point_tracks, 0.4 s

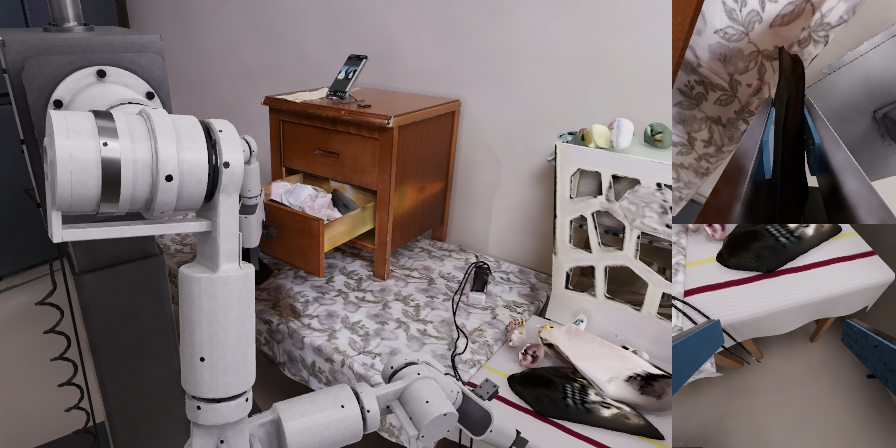R 286 354 897, 62 48 63, 54 32 -78, 94. L -210 101 1324, -1 88 48, 0 48 -88, 16. Base. Head 23 46. Camera 778, 0 -92 -40
0: (466.2, 406.7, 0.822)
1: (472.9, 404.5, 0.941)
2: (523.8, 444.9, 0.853)
10: (252.6, 222.1, 1.267)
11: (254.8, 266.3, 1.309)
12: (256.7, 258.8, 1.340)
base: (0.000, 0.000, 0.000)
head: (0.399, 0.798)

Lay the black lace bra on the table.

0: (466.2, 406.8, 0.822)
1: (473.0, 404.6, 0.941)
2: (523.8, 445.0, 0.852)
10: (248.1, 228.1, 1.274)
11: (250.0, 270.0, 1.323)
12: (250.9, 265.7, 1.341)
base: (0.000, 0.000, 0.002)
head: (0.398, 0.798)
